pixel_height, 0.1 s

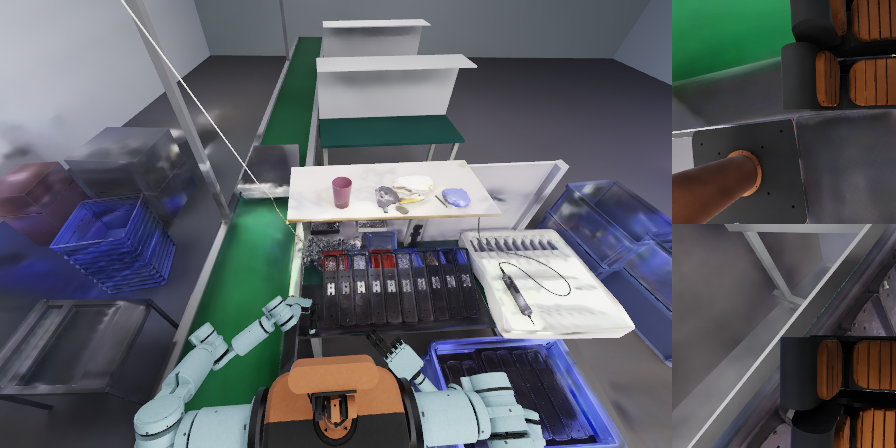R 202 1175 366, -5 89 44, 31 44 -85, 145, tips -79 -43 124, -126 -204 92, -100 -217 87, -14 -82 62, 5 -92 53. L -137 1156 486, -2 74 -67, -34 63 70, 140, tips -81 50 120, -117 209 89, -89 217 88, -12 83 62, 8 91 52. Camera 1219, 0 73 69, 100 0 0

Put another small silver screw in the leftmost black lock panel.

R386354044500500500501t500500500i500500500m500500500l500500500 L306323063t500501500i500501499m500499501r500500500l500500501
